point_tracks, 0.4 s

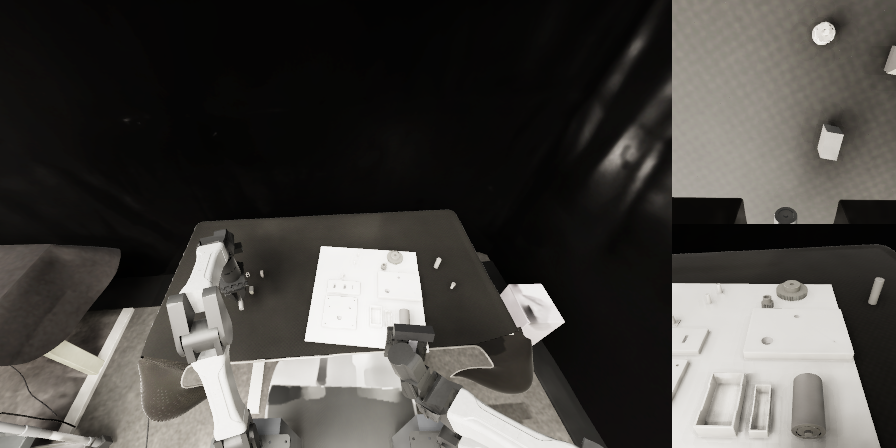R 189 332 783, 8 -39 92, 100 5 -7, 55. L -316 251 884, -2 65 76, 95 -23 22, 12. Camera 865, -2 -70 -72
0: (407.3, 375.0, 0.674)
1: (387.7, 336.7, 0.786)
2: (413.7, 338.6, 0.781)
10: (230.0, 282.3, 0.793)
11: (245.1, 298.7, 0.887)
12: (235.2, 301.5, 0.880)

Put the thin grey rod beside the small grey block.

0: (410.9, 377.4, 0.680)
1: (393.6, 338.3, 0.793)
2: (419.6, 342.0, 0.784)
10: (227.8, 285.3, 0.817)
11: (241.3, 300.8, 0.911)
12: (235.3, 302.4, 0.907)
